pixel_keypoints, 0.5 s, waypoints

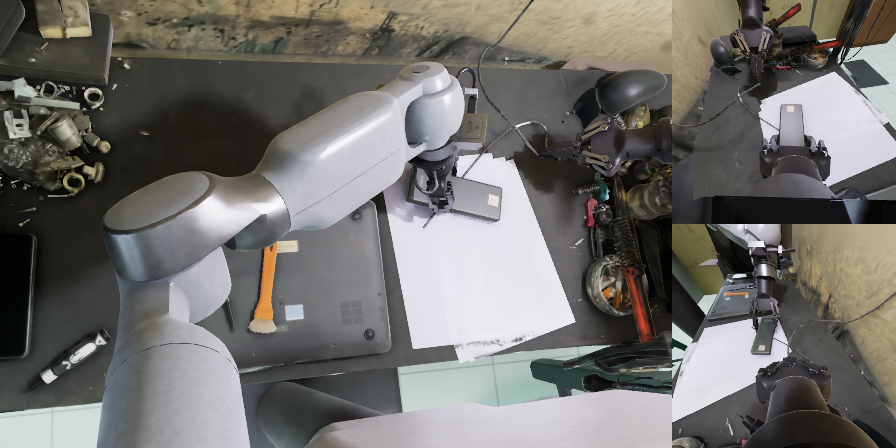R 342 -118 941, -86 4 51, 9 -97 24, 3. L 193 -51 941, 33 31 89, -15 95 -27, 62. Camera 846, 25 -21 -95

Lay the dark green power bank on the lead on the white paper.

R782384500703403501703389499 L602410500611495498617412503
